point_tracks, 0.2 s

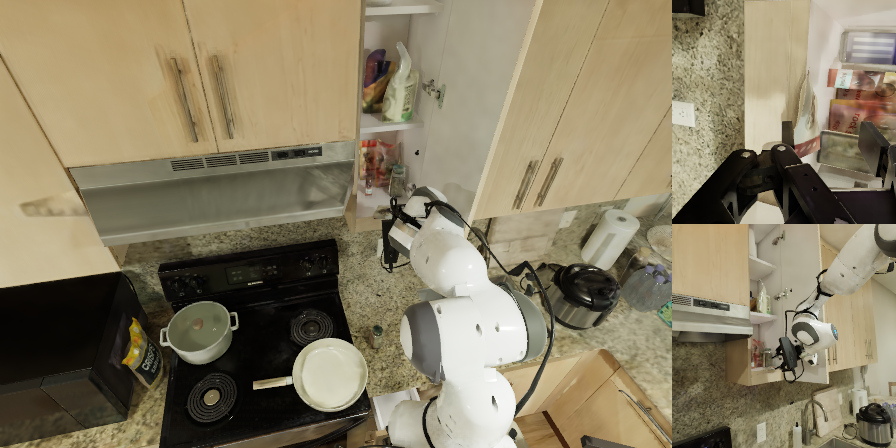R 184 -20 1215, -29 -31 91, -10 -93 -35, 51. Camera 1463, 0 -76 -65
0: (407.7, 229.4, 1.106)
1: (391.5, 227.8, 1.228)
2: (390.4, 207.8, 1.203)

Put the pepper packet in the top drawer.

0: (405.8, 230.0, 1.135)
1: (390.5, 227.8, 1.256)
2: (389.6, 208.5, 1.231)
